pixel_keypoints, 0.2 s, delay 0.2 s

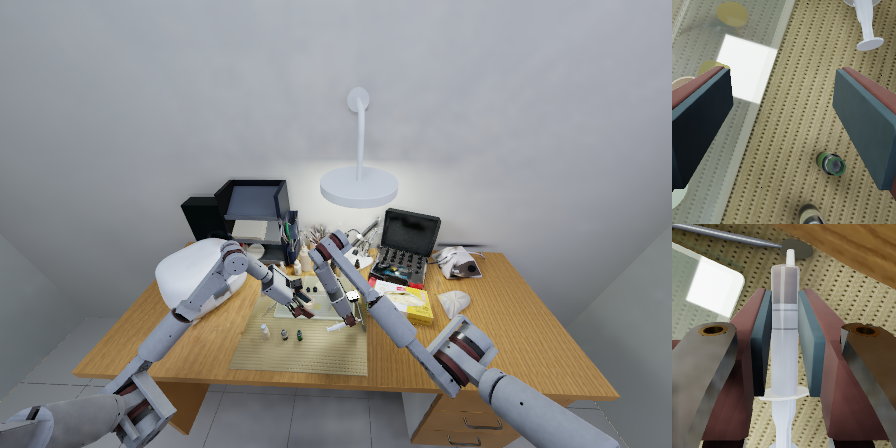R 46 305 726, 29 72 63, 34 54 -77, 13. L -88 265 727, 52 64 57, 25 53 -81, 51. Base. Camera 734, -1 -82 -57

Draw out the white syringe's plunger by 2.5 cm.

R501620484512646476513657484 L446607487474647484473622475 B500500500
